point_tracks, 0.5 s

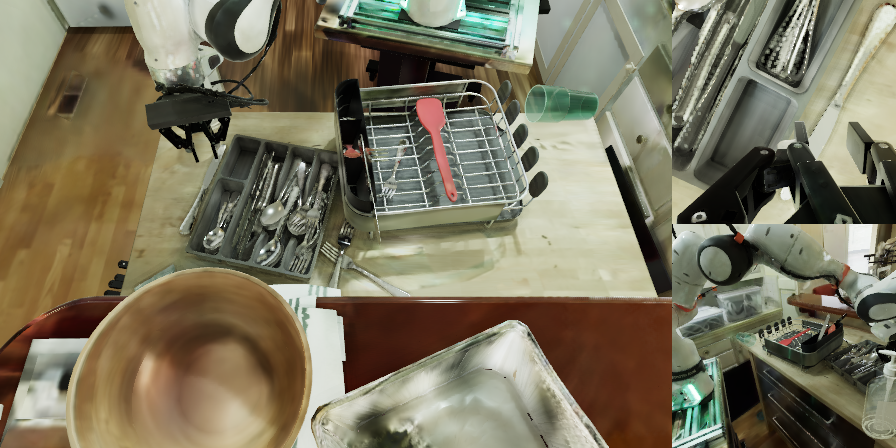R -270 -145 892, 3 64 77, -97 21 -14, 32. Camera 818, -1 -47 -88
0: (188.9, 104.4, 0.800)
1: (218.1, 151.6, 0.896)
2: (192.9, 156.3, 0.889)

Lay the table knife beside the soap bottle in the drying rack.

0: (177.9, 132.0, 0.832)
1: (208.7, 177.7, 0.920)
2: (185.0, 178.2, 0.924)
